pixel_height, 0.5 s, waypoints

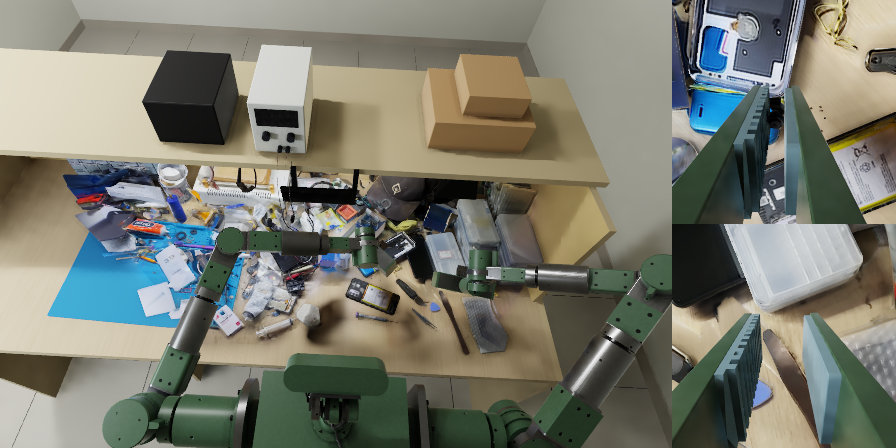R 387 1095 528, 10 88 46, 98 1 -22, 21. L 159 1119 612, 22 95 22, 69 1 -73, 8. Camera 1195, 2 83 56, 100 -3 0

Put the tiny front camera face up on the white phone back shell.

R453284100499501500499 L383245064504488493494
